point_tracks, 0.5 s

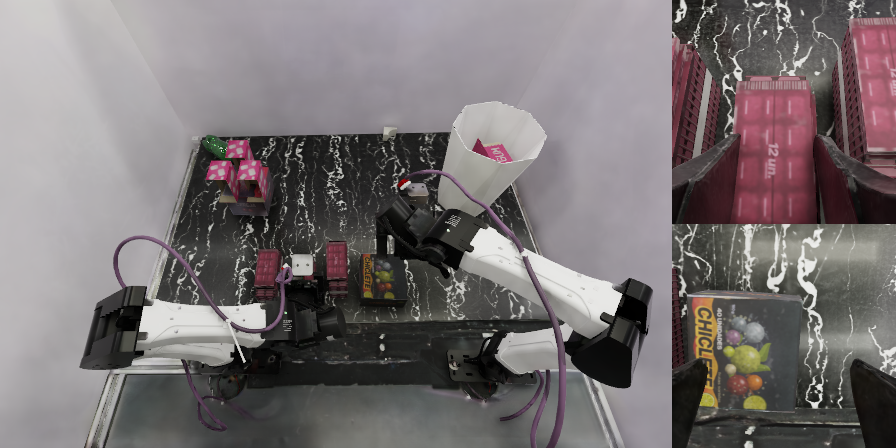R 160 50 738, 2 -11 99, 100 -3 -2, 92. L -78 132 770, -2 -63 77, 100 -2 1, 49. Camera 850, -2 -51 -86
0: (415.7, 256.2, 0.619)
1: (380.0, 246.0, 0.739)
2: (427.5, 244.6, 0.737)
10: (300.9, 320.2, 0.677)
11: (318.3, 277.5, 0.770)
12: (290.3, 278.0, 0.769)

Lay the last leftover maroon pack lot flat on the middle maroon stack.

0: (415.7, 256.2, 0.618)
1: (379.8, 246.0, 0.739)
2: (427.7, 244.6, 0.736)
10: (298.8, 320.5, 0.675)
11: (307.5, 276.9, 0.766)
12: (297.2, 277.1, 0.766)
